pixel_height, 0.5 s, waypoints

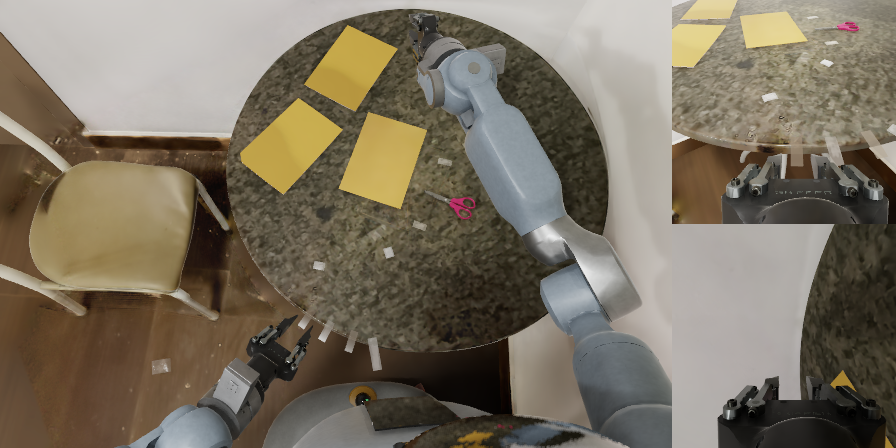R 151 801 719, -17 50 85, 10 86 -50, 29. L -61 909 142, 43 64 64, 83 0 -56, 32. Camera 913, 0 94 35, 100 0 0

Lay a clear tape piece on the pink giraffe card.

R412024111500500500501 L302325003500501500473
